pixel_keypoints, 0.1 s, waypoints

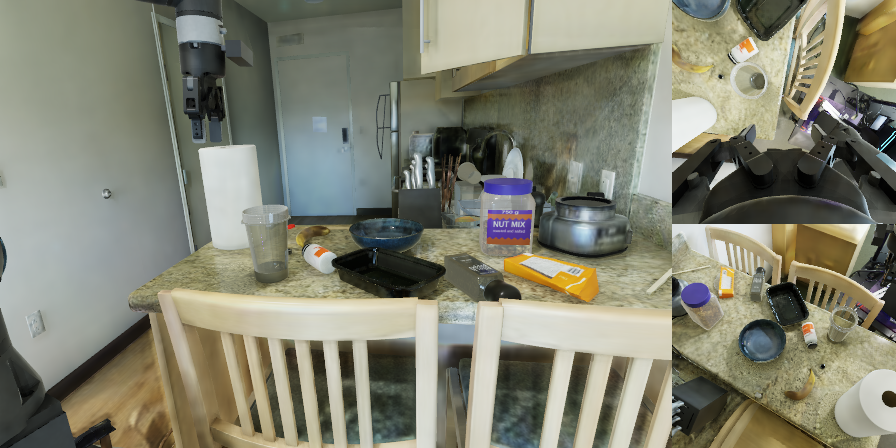R -231 -154 690, 0 97 22, 0 22 -97, 85. Camera 331, -6 -96 -26

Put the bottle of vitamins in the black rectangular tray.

R427296599438392580410390600
